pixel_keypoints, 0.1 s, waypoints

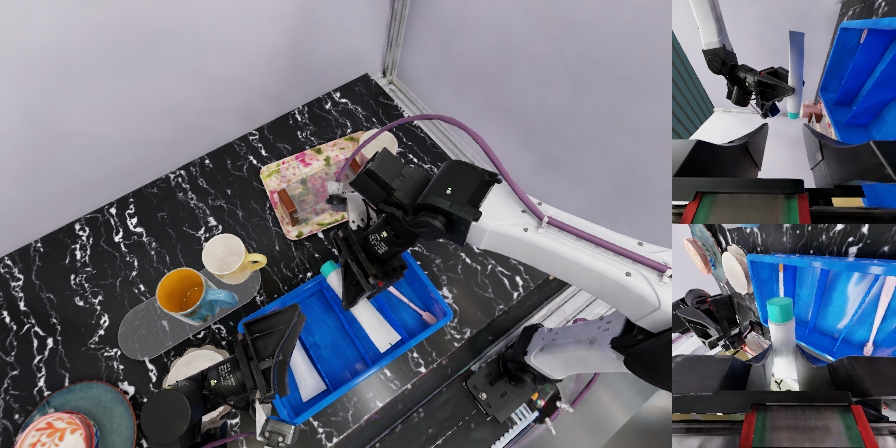R 29 113 567, -55 57 62, 69 -11 72, 31. L -58 141 539, 90 -41 12, 8 44 90, 56. Camera 757, 0 -42 -91

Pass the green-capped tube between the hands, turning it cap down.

R581543495520613485526609449 L398679505476634508468617500
